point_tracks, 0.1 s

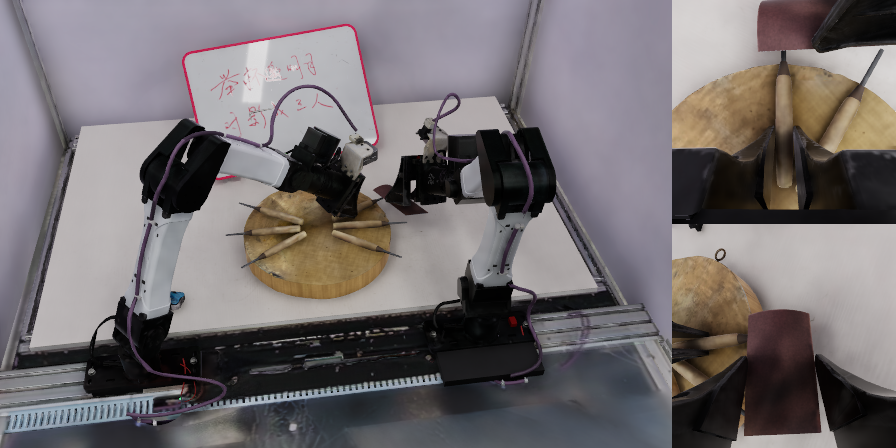R 141 -64 1467, -61 -11 78, 79 -8 60, 66. L 32 -33 1448, 63 17 76, 57 56 -60, 15. Camera 1041, 0 -72 -69
0: (443.3, 199.1, 1.373)
1: (387.0, 195.4, 1.441)
2: (416.7, 193.0, 1.493)
10: (313.7, 197.2, 1.357)
11: (356.0, 213.0, 1.437)
12: (346.3, 203.9, 1.458)

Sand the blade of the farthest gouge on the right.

0: (440.7, 199.5, 1.376)
1: (388.2, 193.5, 1.449)
2: (411.0, 192.3, 1.490)
10: (310.9, 205.8, 1.364)
11: (348.4, 223.6, 1.450)
12: (342.9, 218.5, 1.462)
